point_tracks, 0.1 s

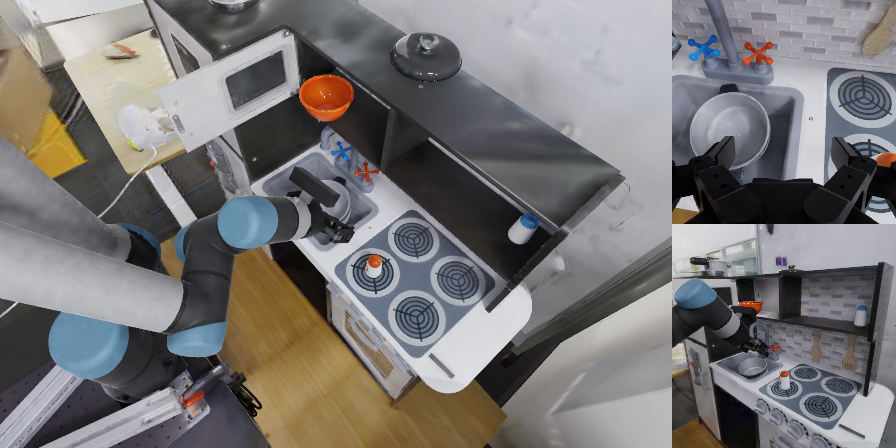R -6 -18 821, 44 -5 89, 75 57 -34, 85. Camera 1313, 0 -52 -85
0: (303.5, 217.7, 0.714)
1: (315.0, 201.7, 0.839)
2: (352.4, 230.0, 0.804)

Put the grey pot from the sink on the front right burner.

0: (290.7, 189.3, 0.763)
1: (302.6, 183.1, 0.891)
2: (335.9, 210.1, 0.853)
